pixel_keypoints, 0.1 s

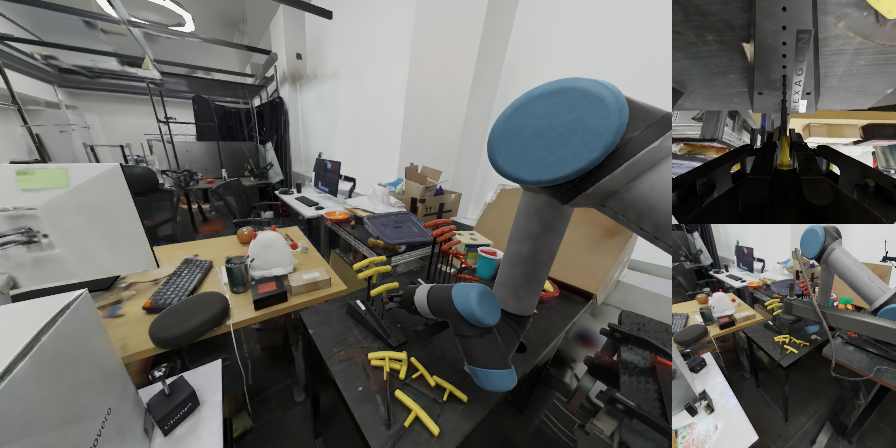R 159 228 647, -38 28 88, -89 16 -43, 9. Camera 568, 1 -93 -36

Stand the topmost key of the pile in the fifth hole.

R579617505554613501549616507
